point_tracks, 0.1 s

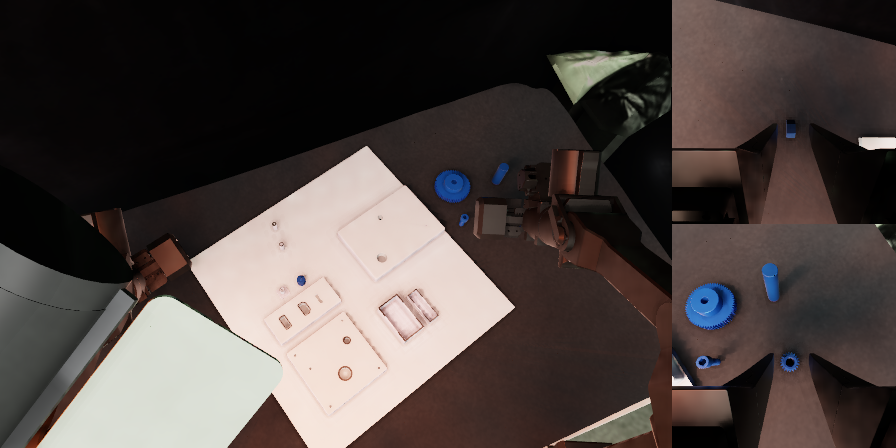R 305 -13 806, 3 -12 99, 100 4 -2, 32. L -318 89 765, -28 1 96, 80 -55 24, 29. Camera 778, -1 -42 -91
0: (552.2, 225.0, 0.687)
1: (506.5, 215.1, 0.806)
2: (538.3, 216.4, 0.805)
10: (120.4, 289.9, 0.650)
11: (145.6, 272.1, 0.771)
12: (117.2, 290.2, 0.759)

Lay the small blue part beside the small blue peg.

0: (552.2, 224.9, 0.687)
1: (506.3, 215.1, 0.806)
2: (538.1, 216.4, 0.805)
10: (167.6, 280.4, 0.655)
11: (188.4, 263.1, 0.776)
12: (159.5, 278.6, 0.766)
